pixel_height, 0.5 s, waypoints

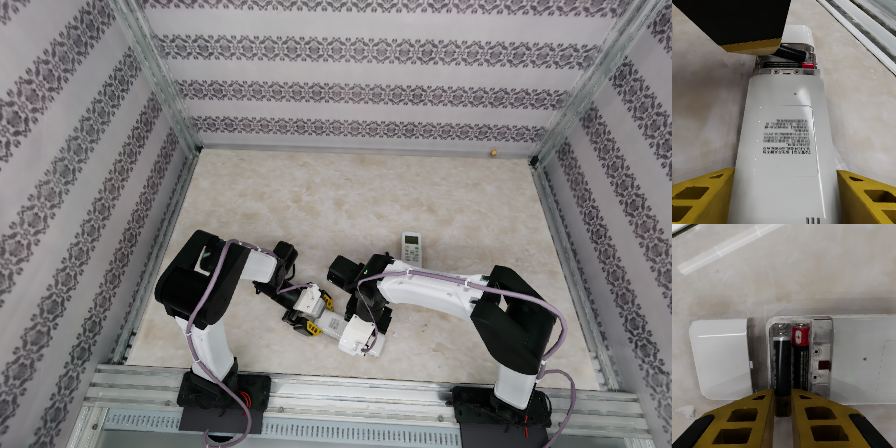R 64 838 235, -5 99 -16, -90 2 43, 9. L -36 860 262, 76 53 -37, -43 0 -90, 53. Camera 872, -1 85 53, 100 1 0

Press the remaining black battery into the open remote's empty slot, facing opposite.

R365328034500500500513 L323318008501499504485
